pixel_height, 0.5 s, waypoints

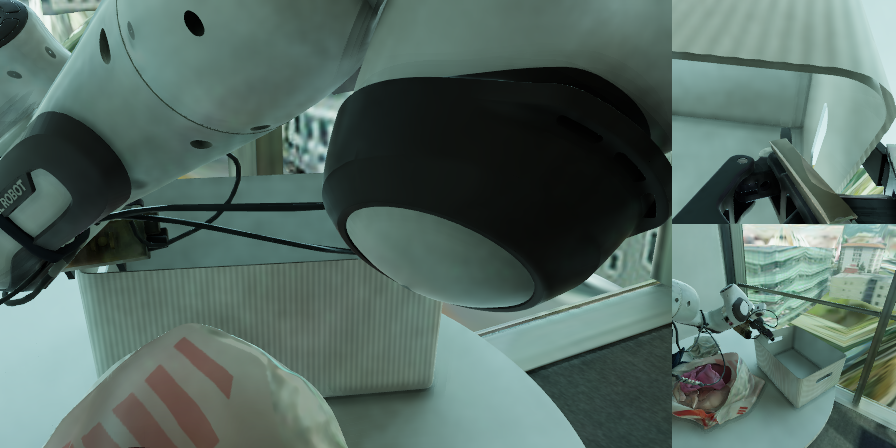R -262 373 772, -2 82 57, -98 9 -17, 48. Camera 507, 0 39 92, 100 0 0

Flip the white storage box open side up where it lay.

R072193234499499502514
